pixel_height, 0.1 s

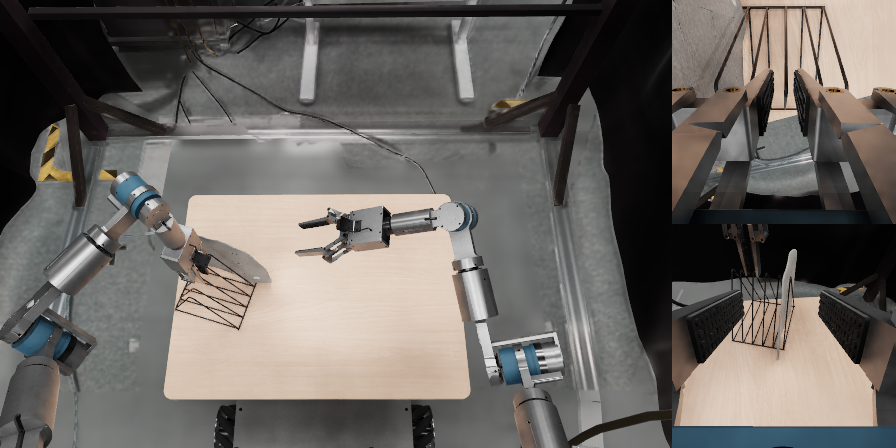R -87 1113 478, -86 50 8, 9 0 100, 61. L -341 1225 430, 0 100 0, -29 1 -96, 17. Camera 1419, -1 91 42, 100 1 0

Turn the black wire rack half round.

R301241302500499501502 L202276189499499501500
